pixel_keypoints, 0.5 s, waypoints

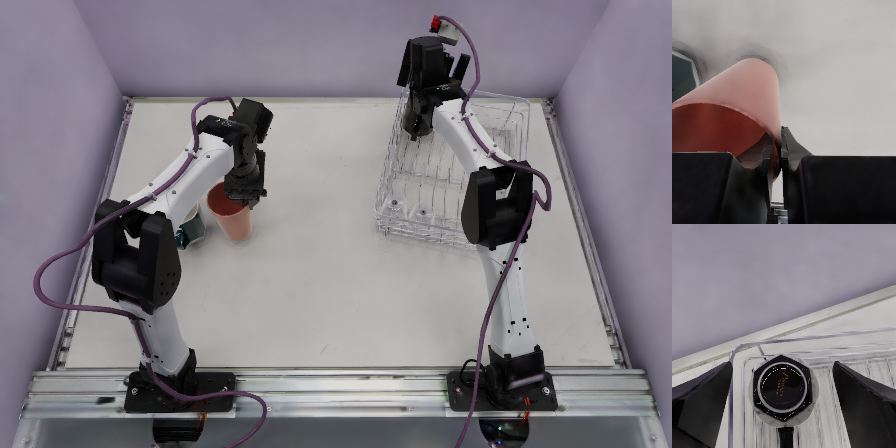R 217 -338 1091, 28 -58 77, 95 31 -11, 82. L -180 -46 983, -7 21 98, 100 3 6, 5. Camera 968, 1 -49 -87

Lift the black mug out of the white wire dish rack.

R587313504573276505615293504 L406440498418464499409465499
